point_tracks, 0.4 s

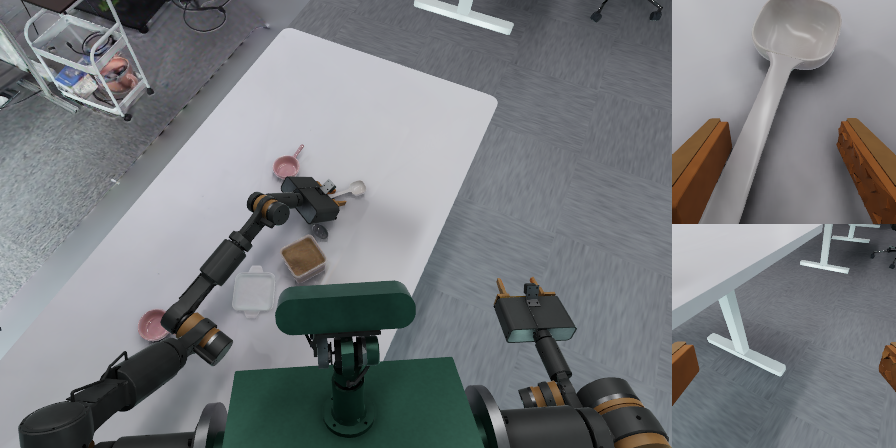R 426 140 1088, -6 -64 76, 100 -3 5, 72. L 2 -74 1282, 67 -9 74, 58 68 -44, 41. Camera 1094, 0 -50 -87
0: (536.4, 324.5, 0.996)
1: (497.5, 284.0, 1.086)
2: (535.8, 282.6, 1.090)
10: (305.9, 199.5, 1.194)
11: (343.3, 204.6, 1.269)
12: (330.4, 190.0, 1.296)

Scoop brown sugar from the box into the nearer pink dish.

0: (536.4, 324.6, 0.996)
1: (497.5, 284.0, 1.085)
2: (535.8, 282.6, 1.090)
10: (308.1, 198.3, 1.210)
11: (346.6, 201.0, 1.278)
12: (336.2, 187.1, 1.301)
